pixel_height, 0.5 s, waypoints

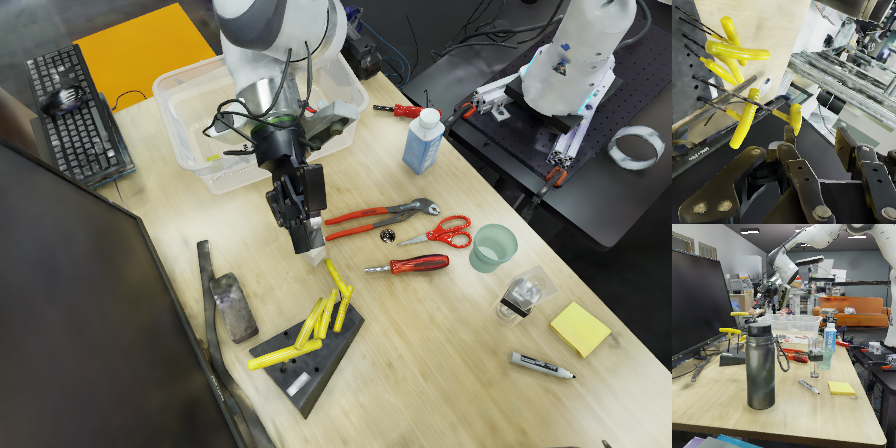R -46 525 251, 28 40 -88, 51 -83 -22, 40. Camera 786, -2 88 47, 100 2 0

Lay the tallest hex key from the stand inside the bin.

R316303218499495501500
